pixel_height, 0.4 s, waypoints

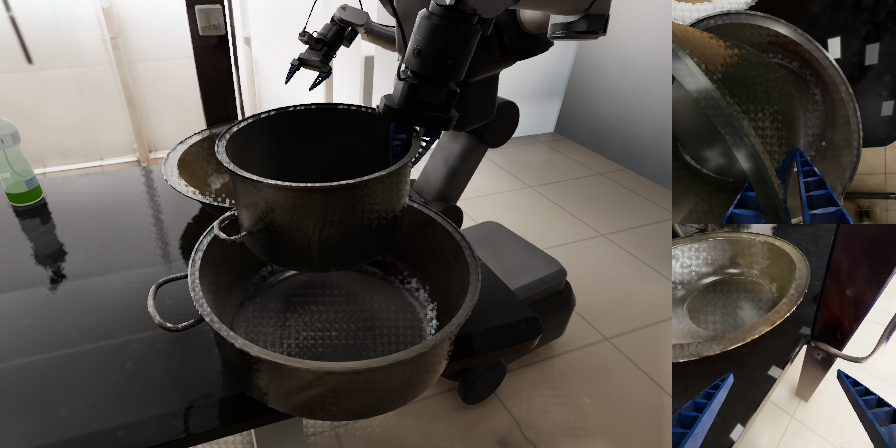R -118 417 1489, -51 59 -63, -79 -2 62, 101. L 111 313 666, -21 97 9, 97 20 16, 20. Camera 613, 0 54 84, 100 -1 0

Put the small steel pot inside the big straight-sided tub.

L408225206501492499480
